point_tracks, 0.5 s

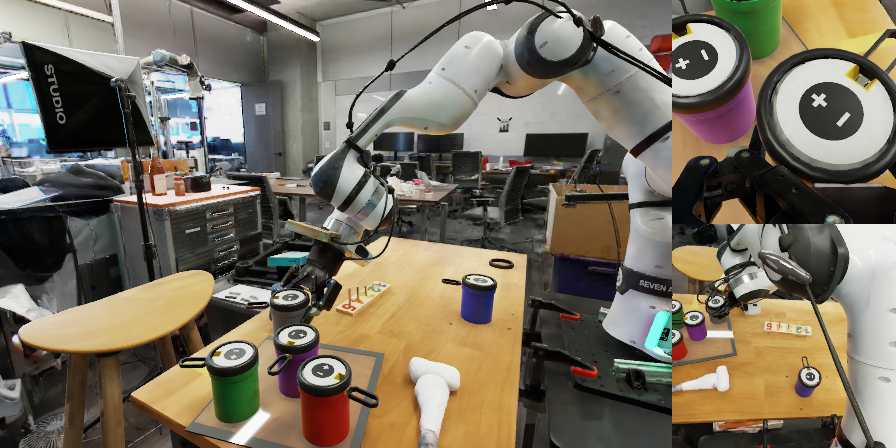R -91 188 697, -50 82 -30, -69 -17 70, 75. Camera 426, -1 -97 -23
0: (321.5, 266.3, 0.733)
1: (306.3, 325.1, 0.664)
2: (278.2, 308.5, 0.730)

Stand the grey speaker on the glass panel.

0: (311.1, 274.2, 0.734)
1: (288.0, 329.4, 0.678)
2: (272.5, 319.3, 0.718)
